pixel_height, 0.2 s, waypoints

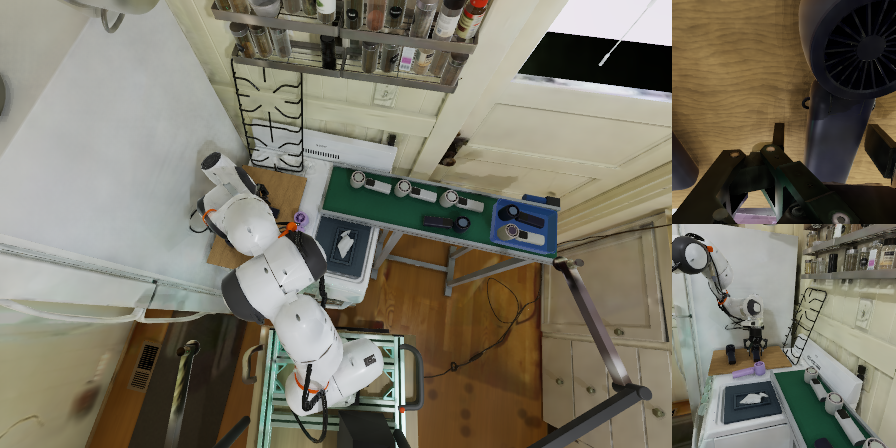R -298 1091 413, 24 97 -10, 30 3 95, 62. Camera 1152, -1 95 31, 100 1 0

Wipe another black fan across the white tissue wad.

R264210056503499501501
